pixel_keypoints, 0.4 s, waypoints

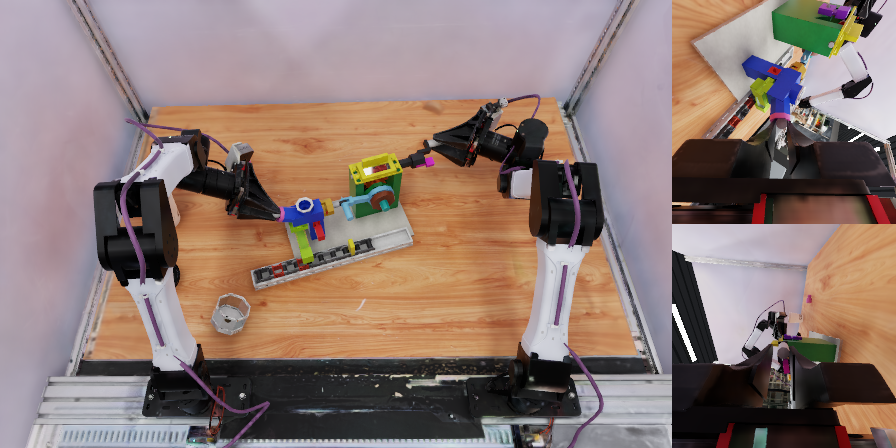R 224 -183 1039, -90 -38 23, 3 46 89, 25. L -131 -28 977, 90 22 39, 44 -58 -69, 17. Camera 955, -4 -51 -86

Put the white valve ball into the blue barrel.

R654404500603367503600384497 L379460500441470495433492504
